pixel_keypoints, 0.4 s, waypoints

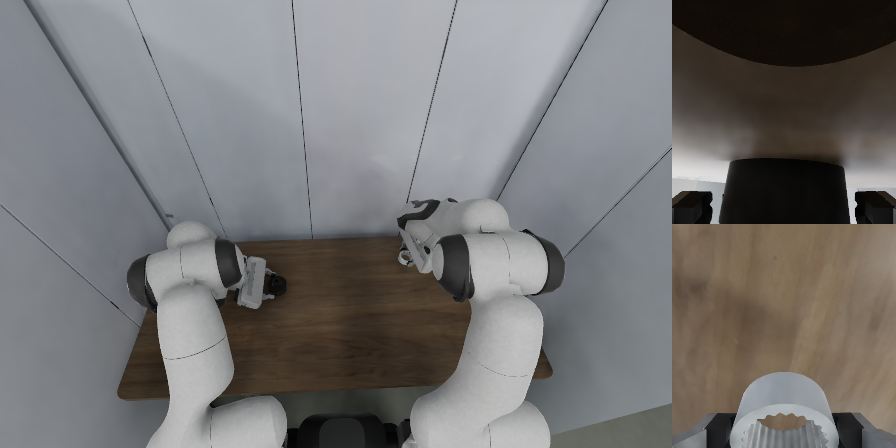R 261 119 1161, -40 63 66, 27 77 -58, 50. L -240 229 1178, 90 26 35, -6 -72 69, 76. Camera 1067, 1 -65 -76

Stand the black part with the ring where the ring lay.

R589519500567538497573558503 L406580503439571507437608503
